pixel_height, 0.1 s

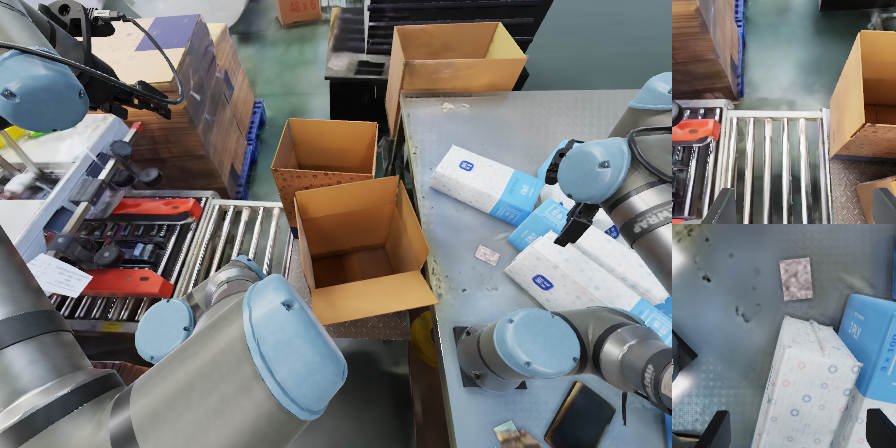R 485 541 319, 9 99 -10, 64 2 76, 87. L -396 342 493, 2 86 50, 100 1 -4, 87. Camera 1102, -3 84 54, 100 4 0

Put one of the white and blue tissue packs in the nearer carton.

R606250568499517497500
